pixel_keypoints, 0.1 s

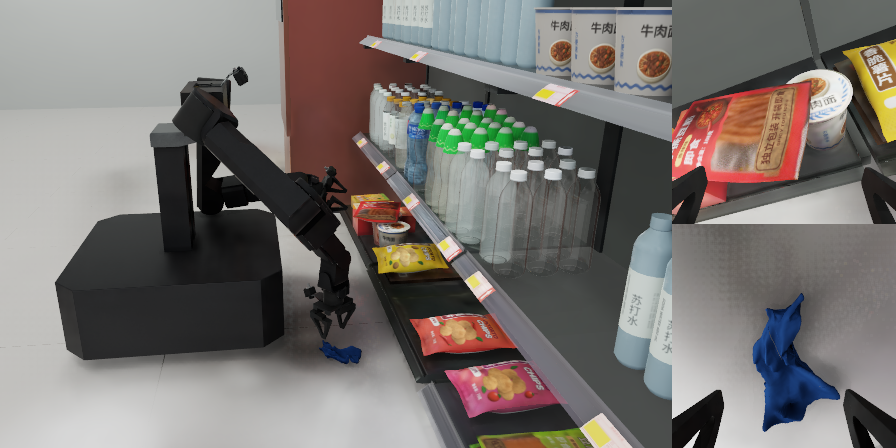R -9 300 1676, -1 94 34, 67 -25 70, 75. L 28 -90 2111, 91 31 26, 0 63 -77, 99. Camera 858, 0 -94 -34

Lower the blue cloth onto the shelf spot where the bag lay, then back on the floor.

R497612502484679499510658503 L477446500508477502508449498
